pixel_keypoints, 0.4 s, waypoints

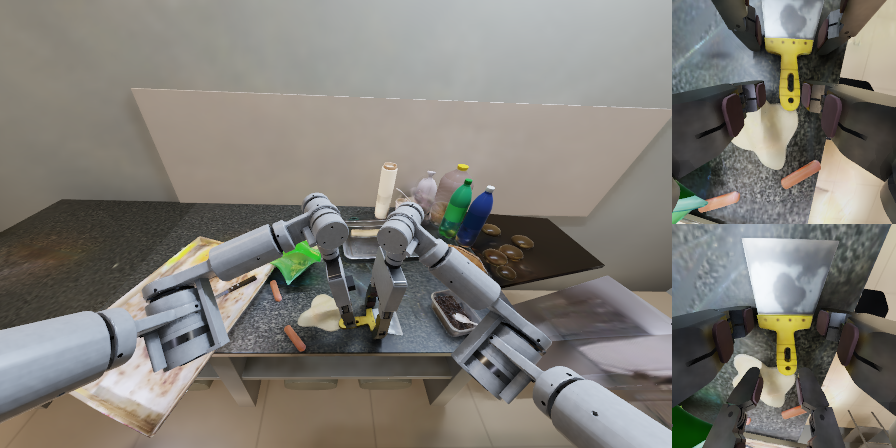R 132 334 809, -10 80 59, 6 60 -80, 101. L 44 307 785, 20 77 60, 11 60 -80, 68. Base. Camera 760, 4 -80 -60

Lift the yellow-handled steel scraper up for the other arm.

R544608499534616503540666489 L506602499515653494511614505 B500500503
